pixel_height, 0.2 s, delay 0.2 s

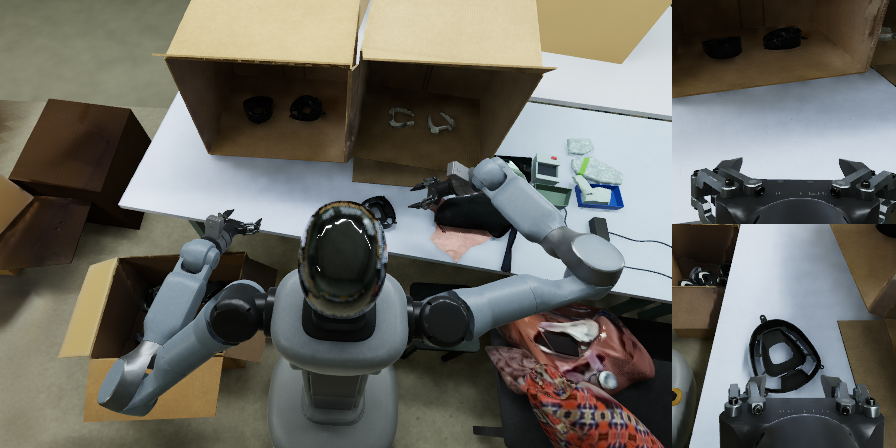R 269 1080 662, -60 77 20, 18 -12 98, 60. L -292 1134 628, 26 58 77, 95 1 -32, 103. Camera 1242, 1 89 46, 100 -1 0

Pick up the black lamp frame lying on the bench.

R387189117495458487500
